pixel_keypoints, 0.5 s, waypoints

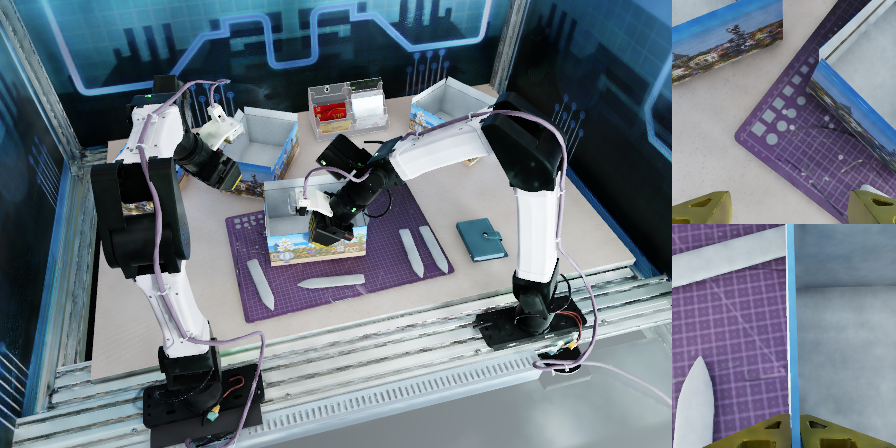R -44 32 1048, -59 61 53, -14 -72 68, 2. L -223 -94 1018, 30 30 91, 81 43 -40, 47. Camera 856, -1 -68 -73

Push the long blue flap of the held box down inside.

R514458487478519490478511486 L353390500398438501376420499
